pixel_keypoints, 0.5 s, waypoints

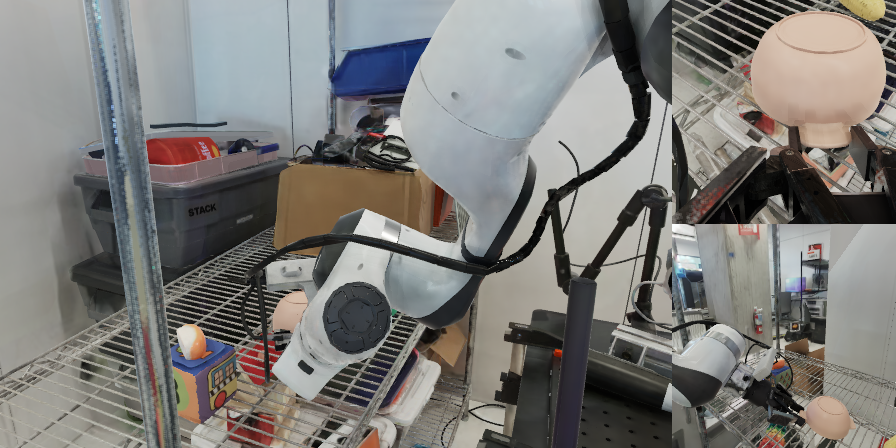R -36 188 835, -17 28 95, 98 -9 20, 41. Camera 469, 0 -95 -31

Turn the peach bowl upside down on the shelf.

R492670498455680497506671501
